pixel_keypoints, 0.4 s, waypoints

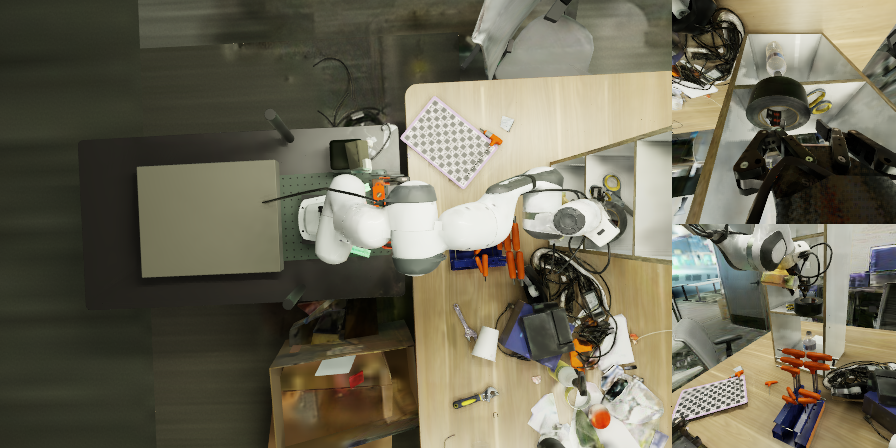R 775 -42 1570, 62 -9 78, 0 -99 -11, 55. Camera 1996, -4 1 -100

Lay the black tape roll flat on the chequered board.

R757476530766488528768455529
